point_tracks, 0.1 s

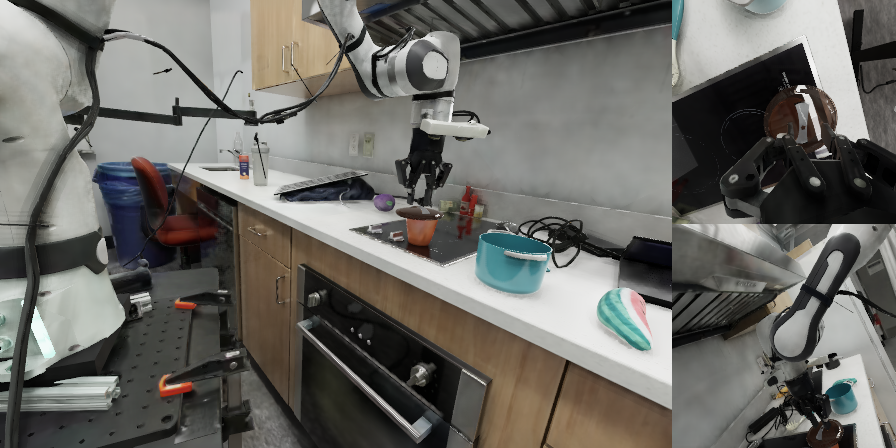R 198 -57 715, -7 97 25, -96 0 -27, 42. Camera 233, 5 -96 -26
0: (426.5, 148.2, 0.685)
1: (430.4, 200.3, 0.723)
2: (407.4, 199.6, 0.706)

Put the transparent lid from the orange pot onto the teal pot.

0: (427.0, 152.1, 0.685)
1: (431.4, 203.5, 0.726)
2: (408.9, 203.6, 0.708)
